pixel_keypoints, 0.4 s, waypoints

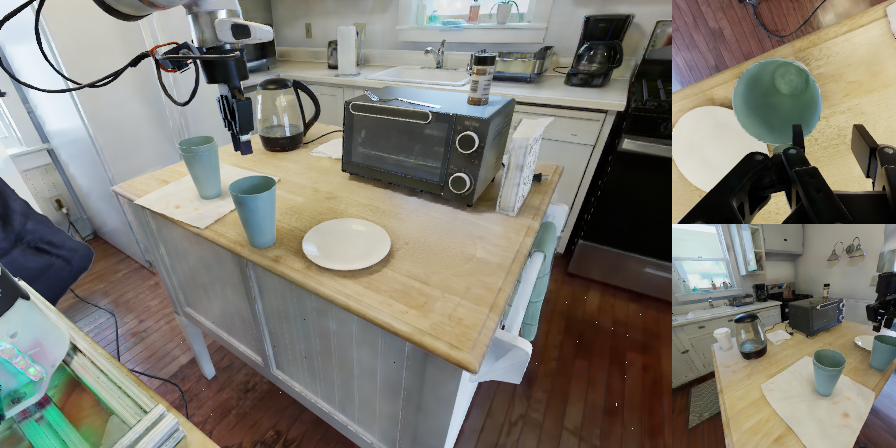R -179 -147 654, 10 90 43, -52 -32 79, 41. Camera 404, -4 -85 -53

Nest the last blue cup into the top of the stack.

R393338539413436541404427532
